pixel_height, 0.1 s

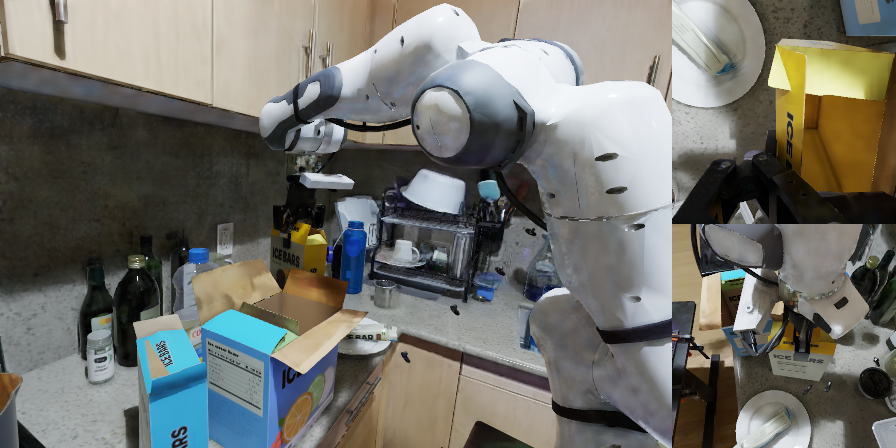R -78 191 787, 1 100 -1, -72 0 -69, 68. Camera 478, 1 17 99, 100 -7 0

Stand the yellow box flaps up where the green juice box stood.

R296254253503508499499
